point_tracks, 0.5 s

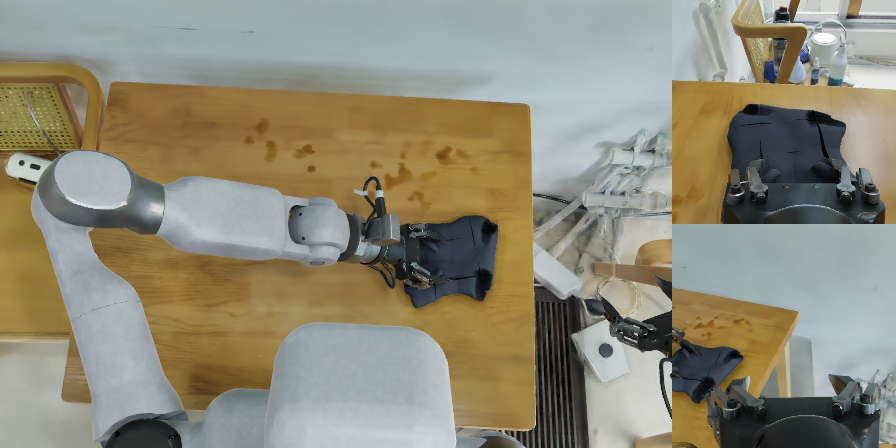R 441 96 1264, -28 -56 78, 94 -31 11, 88. L 189 65 1440, 74 18 65, 3 95 -30, 64. Camera 1414, 0 -31 -95
0: (675.1, 340.0, 1.170)
1: (595.4, 298.8, 1.258)
2: (659.9, 275.9, 1.270)
10: (397.5, 250.3, 1.362)
11: (447.3, 285.4, 1.427)
12: (443.9, 238.4, 1.453)

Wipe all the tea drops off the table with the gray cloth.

10: (402.4, 214.7, 1.384)
11: (450.4, 247.8, 1.452)
12: (447.3, 207.6, 1.474)
